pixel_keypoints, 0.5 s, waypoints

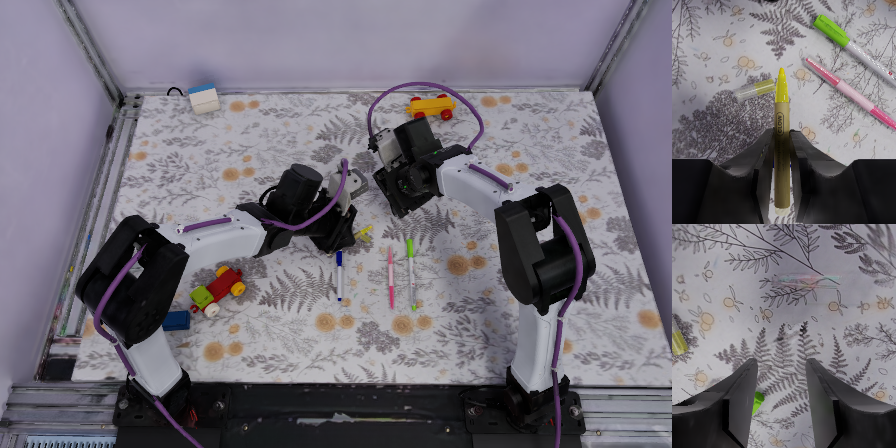R 134 -40 1086, -26 10 96, 80 -54 27, 38. L 25 23 1030, 72 2 69, 54 61 -58, 10. Camera 978, -3 -50 -87

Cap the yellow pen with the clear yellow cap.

R551484484514513478535482485 L436592441489580455481573450
